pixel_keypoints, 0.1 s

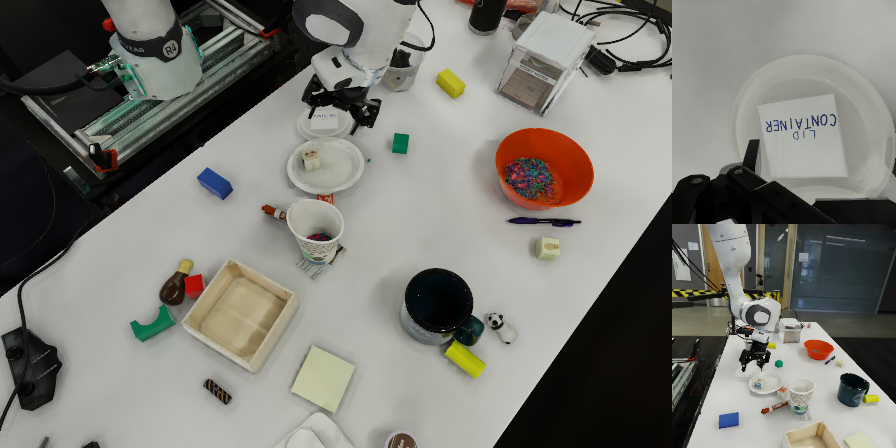R -9 -209 959, -29 39 87, 93 33 17, 88. Camera 764, -1 -47 -88

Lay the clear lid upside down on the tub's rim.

R504291498462334500511361499
